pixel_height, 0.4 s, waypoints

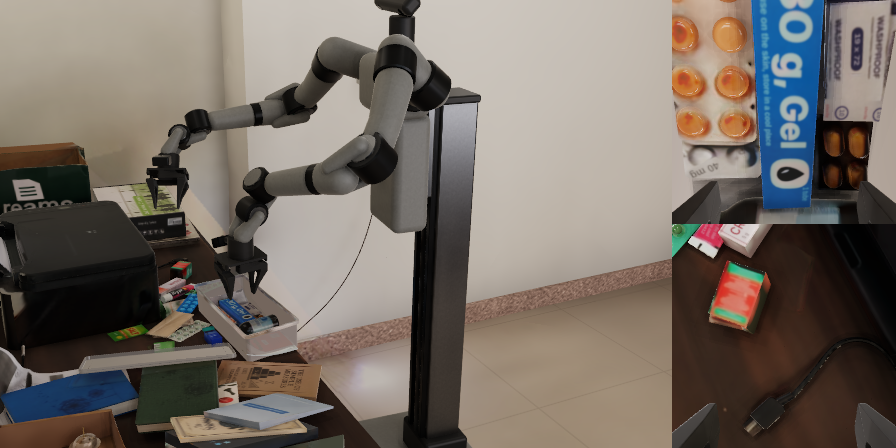R -441 664 1969, 2 82 -58, -100 0 -3, 55. L -211 753 1625, -3 100 5, 84 0 55, 55. Base. Camera 832, 0 34 94, 100 0 0

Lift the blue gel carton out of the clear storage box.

R167204168500500500501 L244312028500500499501
